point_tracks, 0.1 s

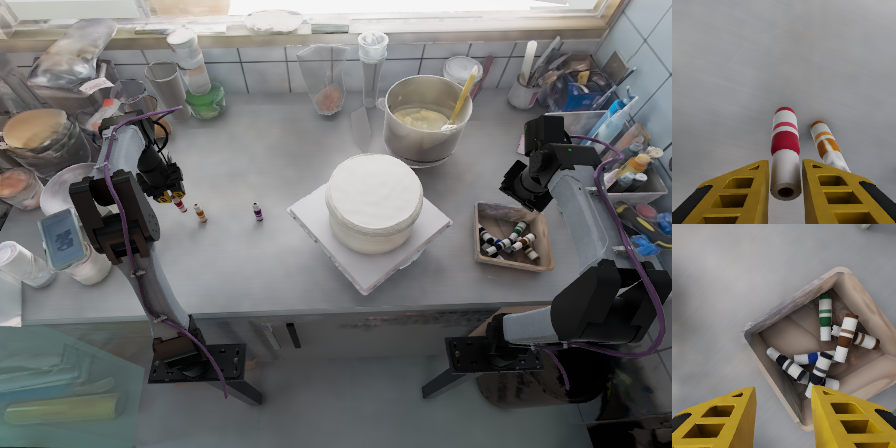R 416 -67 838, 22 15 96, 74 62 -26, 28. L -424 -72 960, 4 51 86, 92 -35 16, 15. Camera 882, 0 -52 -85
0: (534.2, 181.0, 0.722)
1: (509.3, 188.5, 0.845)
2: (527.7, 201.2, 0.832)
10: (152.0, 167.0, 0.856)
11: (180.4, 194.2, 0.962)
12: (167.0, 198.8, 0.957)

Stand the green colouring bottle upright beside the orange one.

0: (531.6, 190.6, 0.801)
1: (515.3, 205.0, 0.918)
2: (533.9, 214.2, 0.897)
10: (156.9, 172.2, 0.878)
11: (179.7, 202.0, 0.979)
12: (172.1, 204.4, 0.975)
